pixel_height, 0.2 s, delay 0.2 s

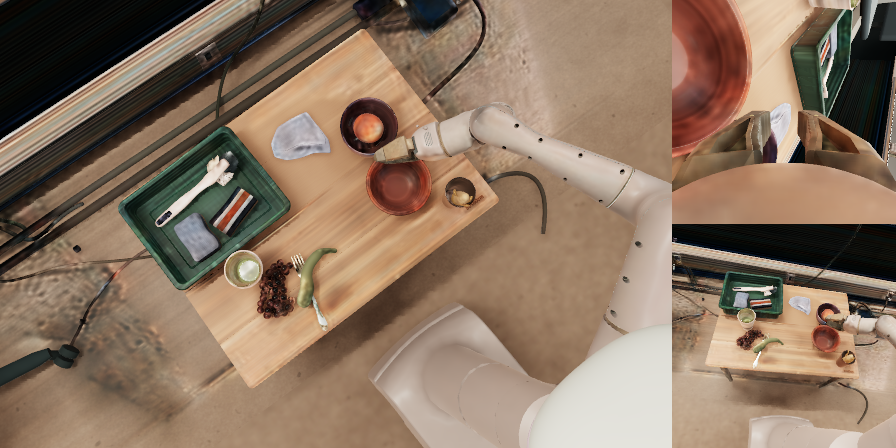R 118 1214 307, -84 51 -20, -50 -86 -10, 41. Camera 1348, 1 99 12, 100 -1 0

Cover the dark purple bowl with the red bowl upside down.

R433155113490476535497
